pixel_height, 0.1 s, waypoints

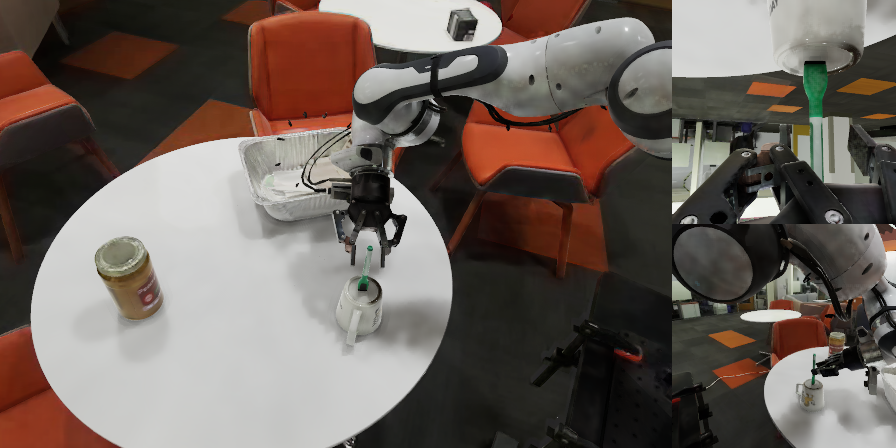R 100 611 504, -3 50 -87, 100 0 -3, 49. Camera 769, 5 71 70, 100 -7 0

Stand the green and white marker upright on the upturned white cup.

R367256164501500500538
